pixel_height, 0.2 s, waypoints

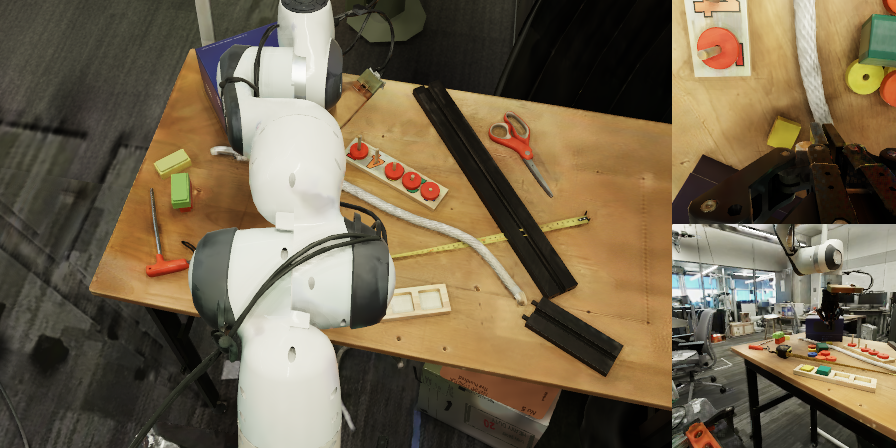R -55 1094 817, 0 100 0, -59 0 -81, 2. Camera 1188, -1 86 51, 100 1 0

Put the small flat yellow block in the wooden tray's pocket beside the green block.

R307137080500518500539
